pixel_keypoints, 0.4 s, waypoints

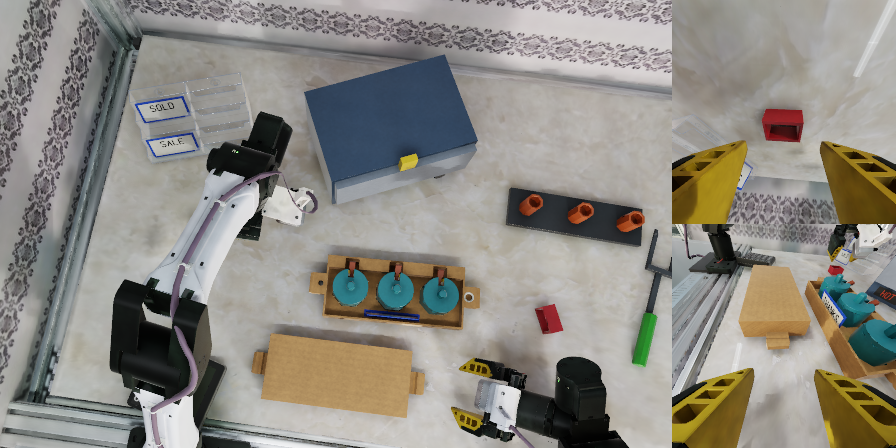R 203 268 856, -84 -13 53, 24 -96 15, 57. L -160 -32 926, -24 14 96, -13 98 -18, 69. Camera 946, 0 -24 -97

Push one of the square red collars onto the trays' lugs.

R702783500620782500630714499 L416448500405508500415430500
